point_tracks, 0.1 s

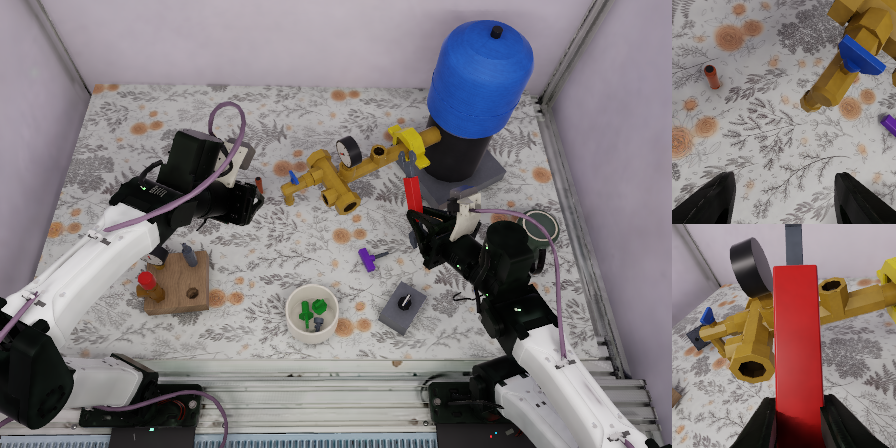R 140 -16 855, -58 -59 56, 80 -28 53, 18. L -157 -49 888, 37 -8 92, 90 27 -34, 49. Camera 956, 4 -49 -87
0: (469.8, 259.1, 0.787)
1: (410.2, 217.7, 0.845)
2: (426.2, 211.7, 0.865)
10: (205.1, 198.7, 0.777)
11: (263.4, 201.4, 0.876)
12: (230.6, 191.4, 0.900)

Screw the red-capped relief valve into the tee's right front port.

0: (469.8, 259.0, 0.787)
1: (414.1, 216.2, 0.850)
2: (422.5, 213.0, 0.860)
10: (196.5, 209.4, 0.767)
11: (251.2, 206.7, 0.873)
12: (214.9, 206.4, 0.892)
